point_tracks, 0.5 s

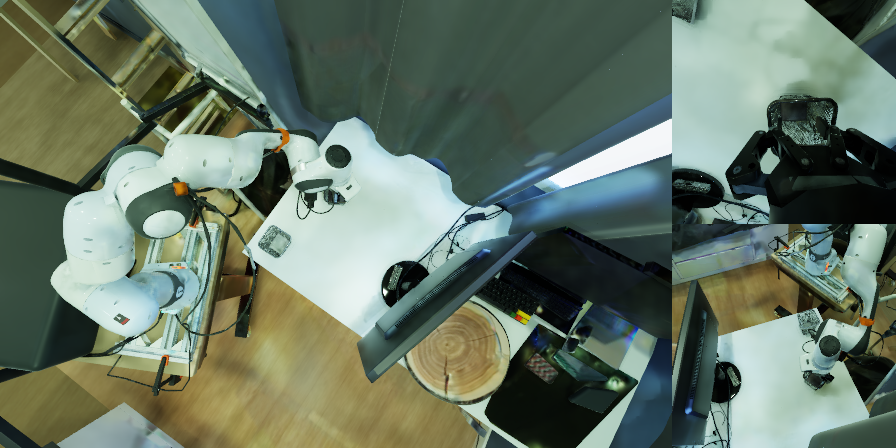R 1 -126 1087, -1 16 99, 5 -99 16, 61. Camera 1143, 0 -16 -99
0: (336.6, 181.7, 0.968)
1: (335.7, 201.6, 1.080)
2: (336.8, 181.1, 1.093)

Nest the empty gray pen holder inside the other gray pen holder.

0: (324.1, 182.7, 0.871)
1: (322.2, 208.0, 0.981)
2: (328.3, 178.8, 0.998)
